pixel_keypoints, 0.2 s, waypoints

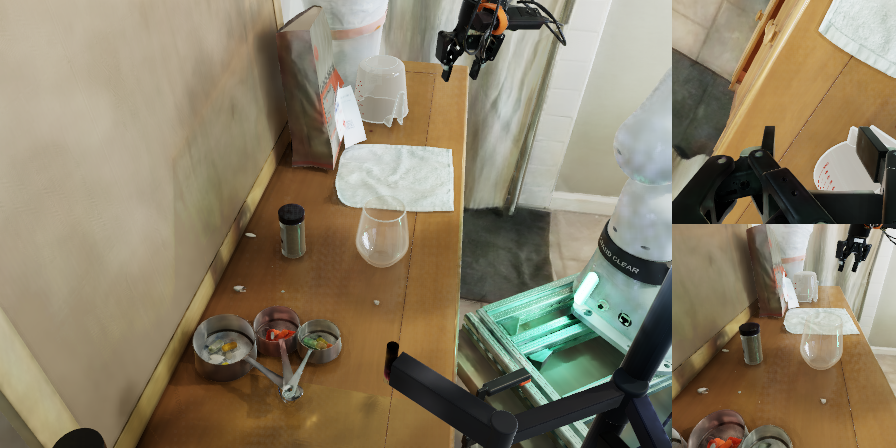R 259 -310 1205, -14 71 69, -94 13 -32, 62. Camera 680, 0 -77 -64

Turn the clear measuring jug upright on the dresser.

R623197472623270482590276486
